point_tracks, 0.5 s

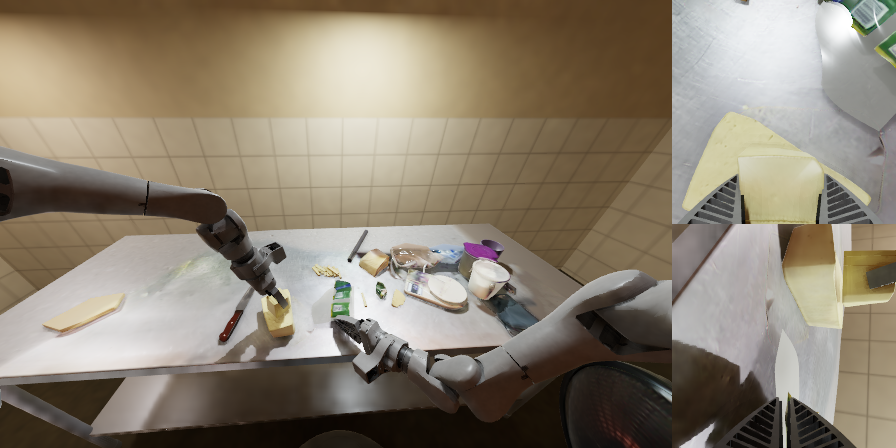R 9 331 666, -67 -4 74, -25 -93 -27, 4. L -197 257 661, 17 73 66, 75 33 -57, 56. Base. Camera 658, 0 -87 -50
0: (366.1, 336.5, 0.577)
1: (339.4, 323.0, 0.669)
2: (337.7, 317.4, 0.662)
10: (263.8, 280.1, 0.582)
11: (285.2, 305.5, 0.640)
12: (272.1, 293.2, 0.683)
base: (0.000, 0.000, 0.000)

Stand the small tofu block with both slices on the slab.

0: (365.9, 337.0, 0.577)
1: (339.1, 322.9, 0.668)
2: (337.7, 318.3, 0.663)
10: (263.9, 280.9, 0.584)
11: (285.0, 306.1, 0.641)
12: (272.3, 294.0, 0.684)
